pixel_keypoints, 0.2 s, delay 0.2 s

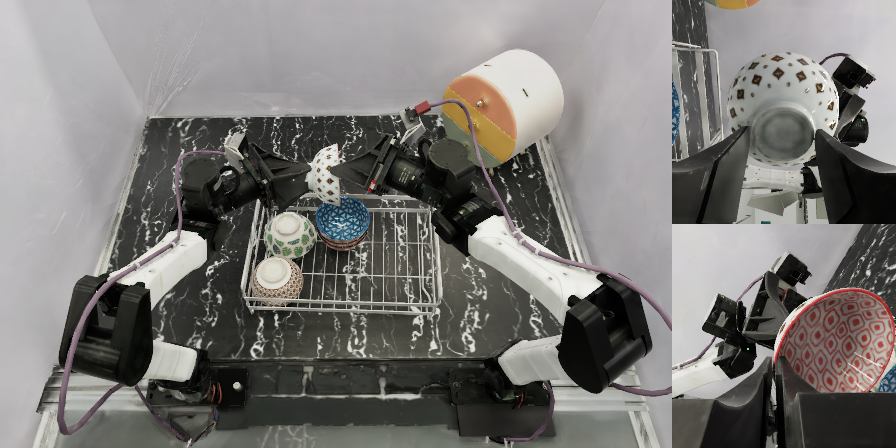R 8 -100 796, -85 -45 28, 31 1 95, 4. L -62 -91 854, 84 -46 28, -1 -53 -85, 51. Camera 960, -2 -52 -85

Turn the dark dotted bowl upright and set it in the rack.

R564460500502416502505418496 L412472500466405491469451510
